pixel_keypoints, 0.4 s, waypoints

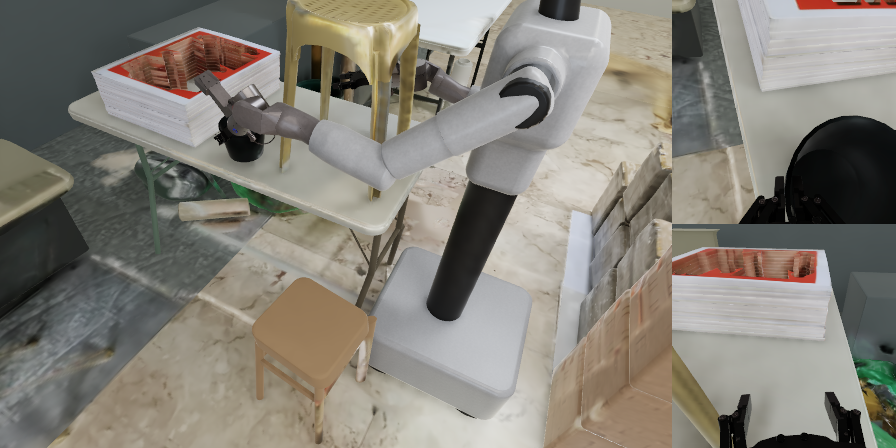R 13 -482 1371, -93 -5 37, 31 -65 69, 70. L -314 -243 1150, -47 6 88, 67 -62 40, 7. Camera 1483, 5 -71 -70

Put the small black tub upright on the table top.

L401360512394373509388379512
